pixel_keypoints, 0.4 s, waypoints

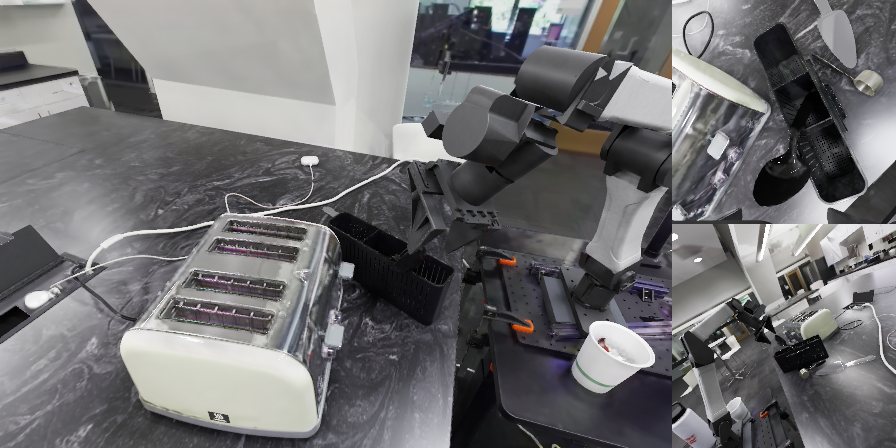R 143 34 478, -45 48 75, 87 3 50, 73. Camera 496, 3 -81 -59

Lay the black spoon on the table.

R619508603548567606594555586
